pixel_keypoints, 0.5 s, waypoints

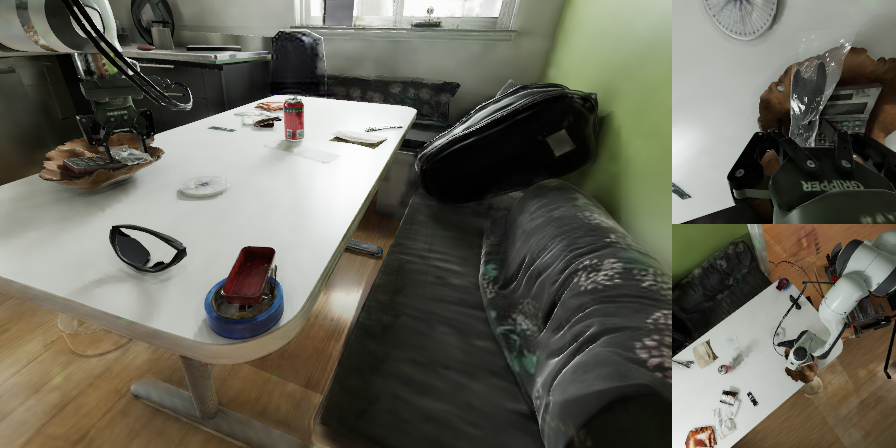R -487 -160 765, -4 86 51, -72 33 -61, 71. Camera 317, 3 -86 -51

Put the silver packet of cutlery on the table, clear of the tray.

R278317498304394482281401513
